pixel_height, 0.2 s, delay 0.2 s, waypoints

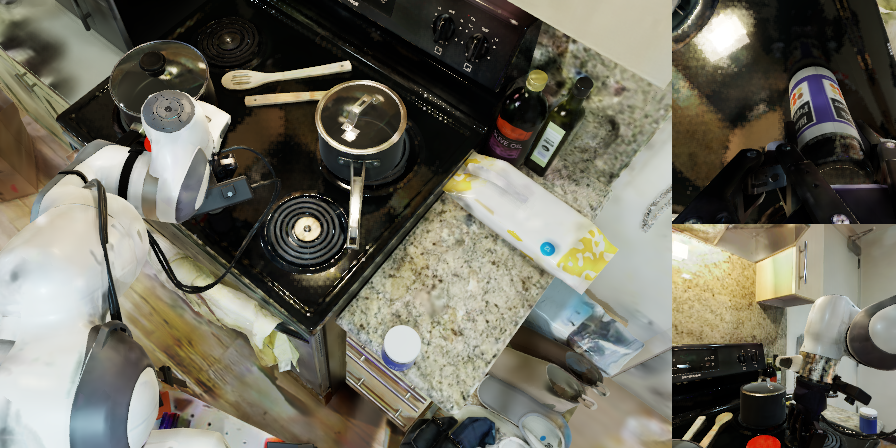R -263 944 557, -8 97 23, -94 0 -34, 45. Camera 1003, -1 89 45, 100 1 0

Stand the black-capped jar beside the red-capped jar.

R203181064502501501460
